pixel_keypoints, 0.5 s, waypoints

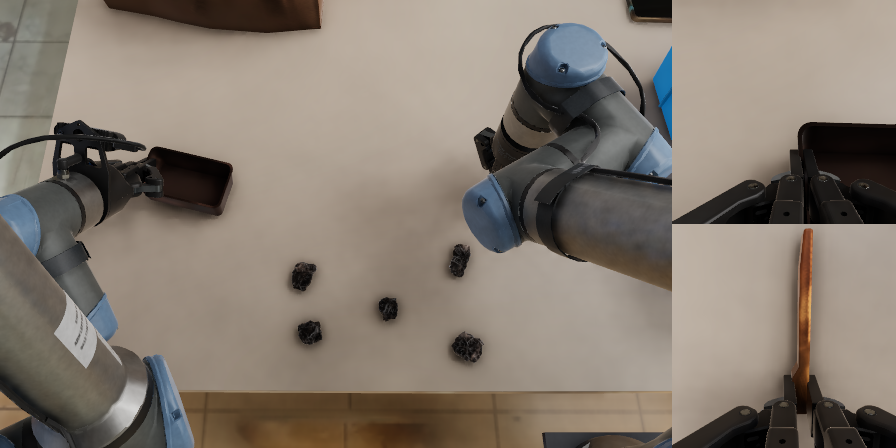R 247 -55 938, 0 40 92, 63 71 -31, 9. L -283 -86 932, 23 -34 91, 97 20 -17, 3. Camera 854, 0 -40 -92

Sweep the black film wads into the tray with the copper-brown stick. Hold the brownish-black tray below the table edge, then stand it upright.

R687376479660432480670446483 L280446450330412456318409456
